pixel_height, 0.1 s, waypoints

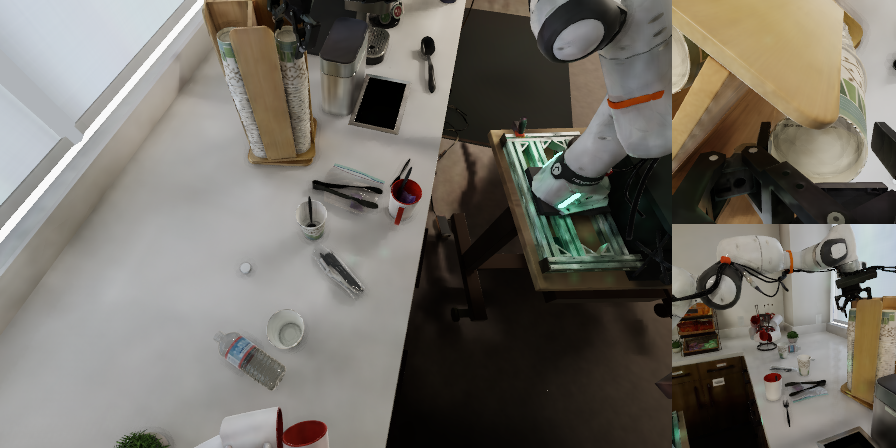R -114 461 708, -28 96 8, 64 25 -72, 75. Camera 857, 0 89 45, 100 0 0

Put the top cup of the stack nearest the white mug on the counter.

R291046398492502498501
